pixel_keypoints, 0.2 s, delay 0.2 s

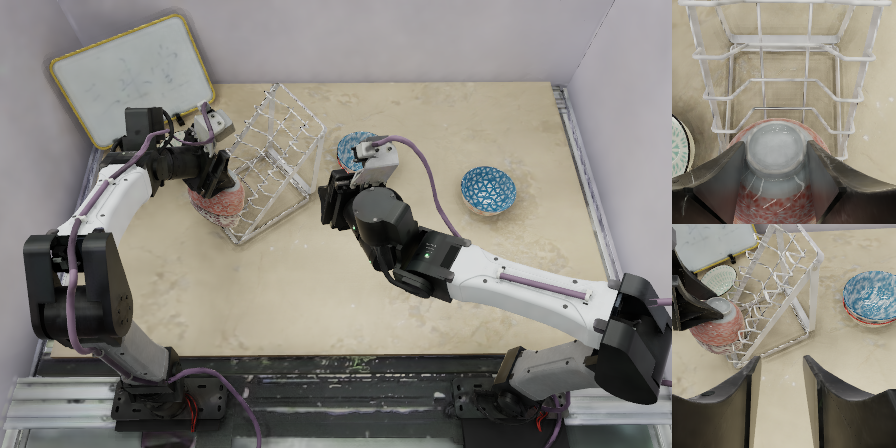R -3 -60 834, -38 -68 63, 91 -14 39, 33. L -223 -101 992, 60 -17 78, 65 67 -36, 49. Camera 963, 1 -48 -87

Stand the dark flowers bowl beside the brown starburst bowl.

R528521500482449499514444501 L345425503396434518389422503
